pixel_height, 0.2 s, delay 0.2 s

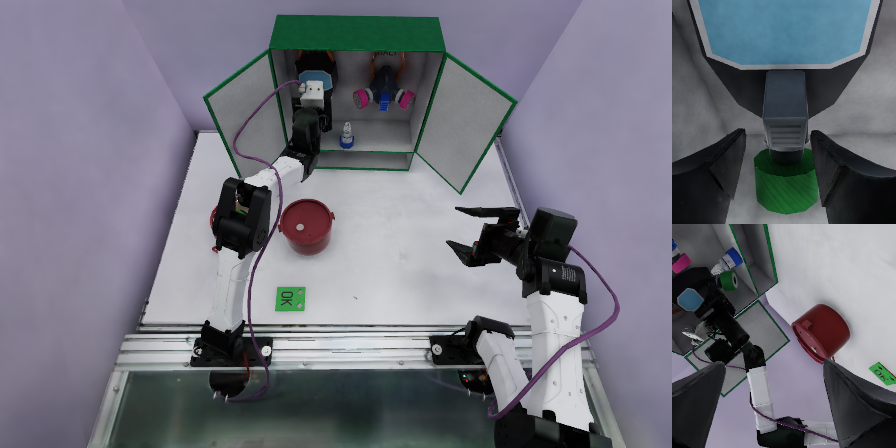R 281 626 348, -34 57 75, -12 76 -63, 80. L -67 638 759, 3 -2 100, 100 1 -3, 55. Camera 850, 0 87 49, 100 0 0

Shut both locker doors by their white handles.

R468218216534477461478 L314115237506501498501
